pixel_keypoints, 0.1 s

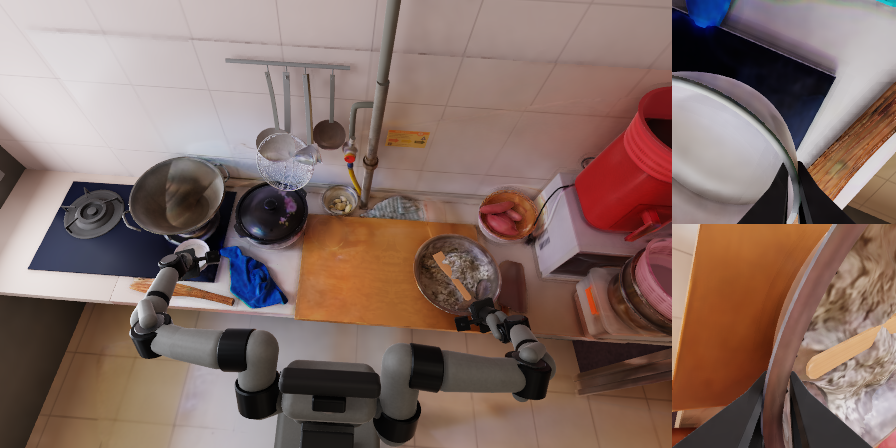R 470 297 1277, -15 4 99, -26 -97 0, 14. L -511 168 1337, -6 36 93, 28 90 -33, 5. Camera 1343, 2 -49 -87

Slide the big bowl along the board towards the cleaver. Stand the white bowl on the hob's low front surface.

R655639500636632500635624500 L350558506361573507360567504
